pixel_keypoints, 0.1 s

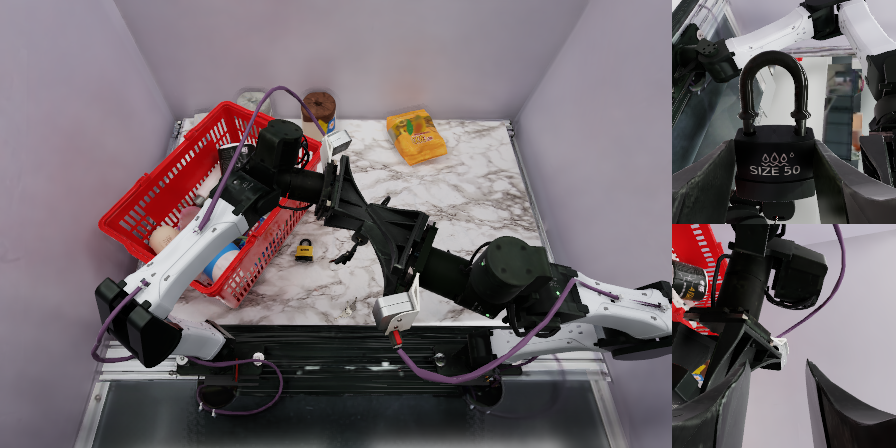R 51 -1 534, -90 -37 21, 7 -61 -79, 39. L 54 -11 656, 97 20 16, 21 -27 -94, 53. Camera 932, 1 -49 -87

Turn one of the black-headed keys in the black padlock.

R617538483535498477546457491 L476489547539515594532518532
